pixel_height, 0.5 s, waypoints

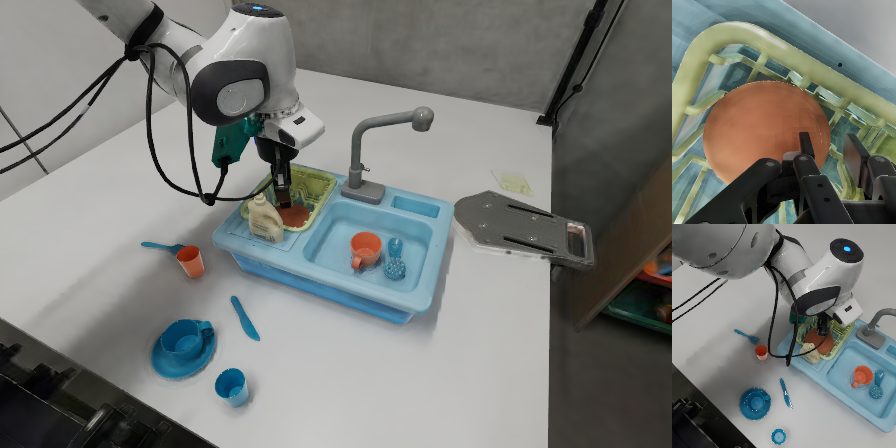R -107 461 546, -2 100 7, -13 -7 99, 30. Camera 545, 0 70 71, 100 0 0

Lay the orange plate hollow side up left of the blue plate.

R285201075500499499501
